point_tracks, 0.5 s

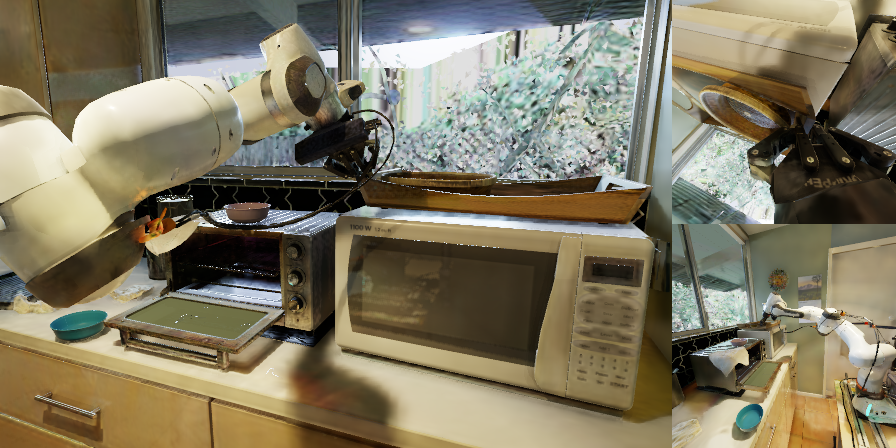R 67 -91 880, 48 68 55, -86 27 43, 12. Camera 434, -1 -98 -18
0: (340.7, 137.1, 0.815)
1: (374.0, 179.4, 0.873)
2: (360.8, 184.0, 0.887)

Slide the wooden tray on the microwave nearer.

0: (328.8, 137.1, 0.803)
1: (360.9, 180.9, 0.864)
2: (352.5, 183.8, 0.873)
